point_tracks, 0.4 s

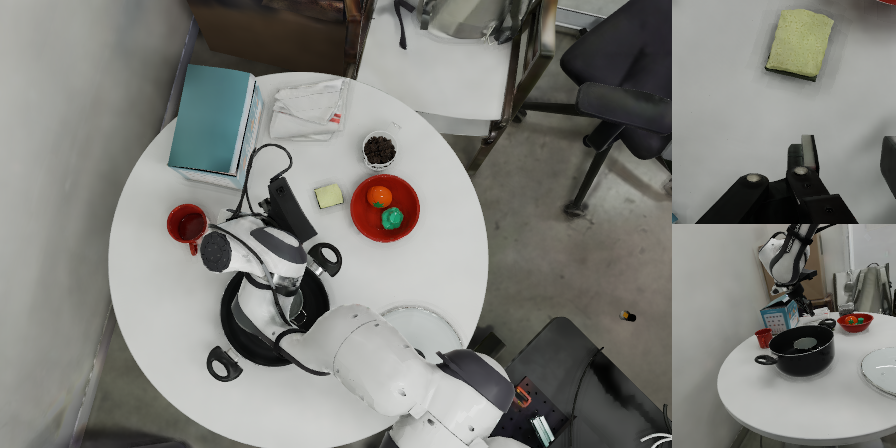R -89 -5 1352, 34 -15 93, 50 87 -4, 39. Camera 1471, 0 -16 -99
0: (271.0, 230.8, 1.241)
1: (288.3, 209.9, 1.353)
2: (301.9, 233.5, 1.351)

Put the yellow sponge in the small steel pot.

0: (284.6, 217.5, 1.273)
1: (297.0, 197.7, 1.386)
2: (312.5, 219.4, 1.384)
